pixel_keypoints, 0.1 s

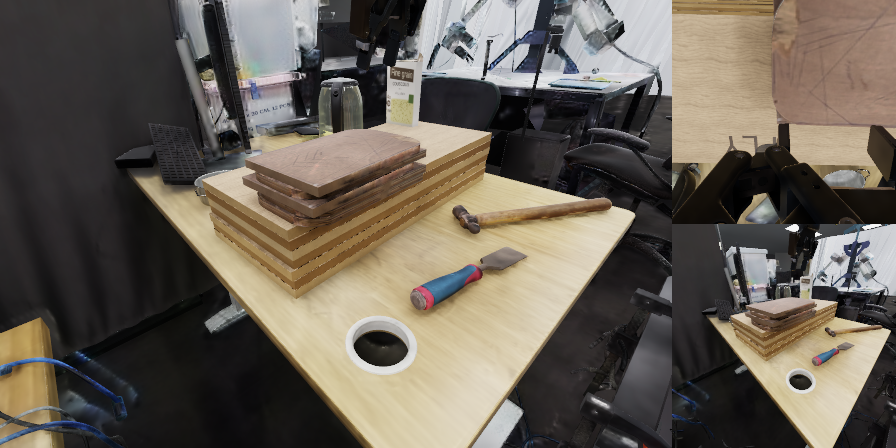R 65 -255 510, -16 74 66, -72 37 -59, 61. Camera 357, -4 -86 -50

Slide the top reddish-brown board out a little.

R534142528533271521500278531
